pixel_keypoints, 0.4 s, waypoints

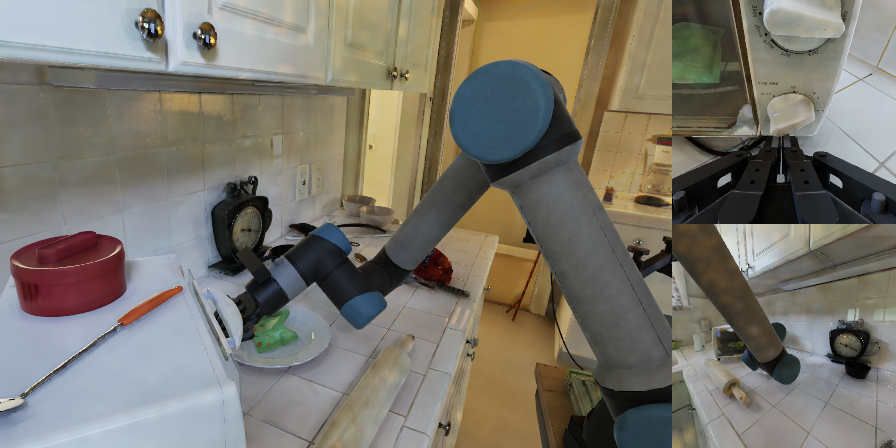R -224 203 708, -77 60 -23, -48 -30 82, 1. Camera 469, 6 -95 -31

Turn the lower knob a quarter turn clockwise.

R427609492373680495370673489
